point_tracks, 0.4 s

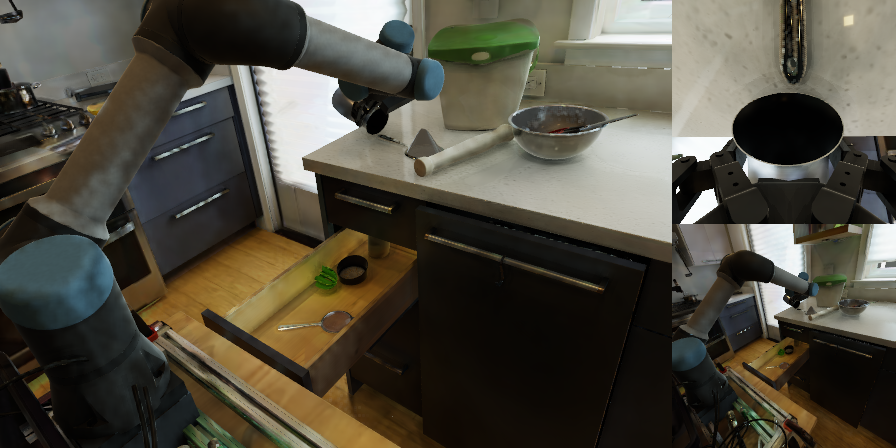R 93 -292 1238, -13 39 91, -81 49 -33, 68. Camera 438, -12 -86 -50
0: (380.2, 87.3, 1.128)
1: (382.9, 109.8, 1.252)
2: (357.5, 123.2, 1.223)

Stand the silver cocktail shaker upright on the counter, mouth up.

0: (375.4, 87.7, 1.141)
1: (372.9, 113.0, 1.258)
2: (359.1, 120.3, 1.242)
